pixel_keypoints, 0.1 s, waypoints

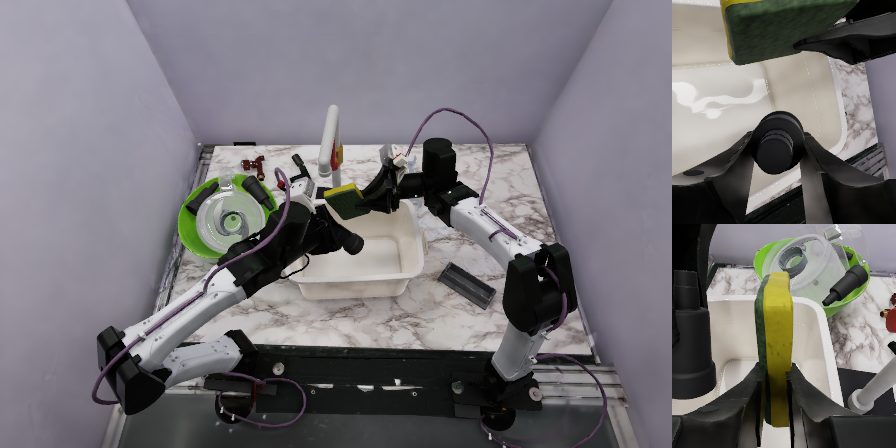R 55 -57 861, -99 9 7, -4 -85 52, 13. L 4 18 825, 55 -39 74, 76 -14 -64, 36. Camera 974, -3 -53 -85

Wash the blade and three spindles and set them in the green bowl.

R571462496520478497519467489 L469548500506512514499514486
